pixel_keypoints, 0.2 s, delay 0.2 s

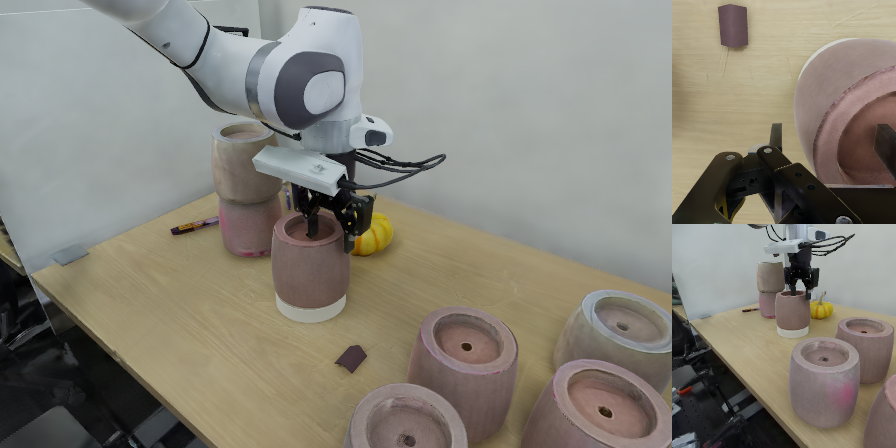R -9 27 721, -1 85 52, -81 -31 50, 69. Camera 556, 0 -85 -52

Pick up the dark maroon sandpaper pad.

R499422500520533503479507500
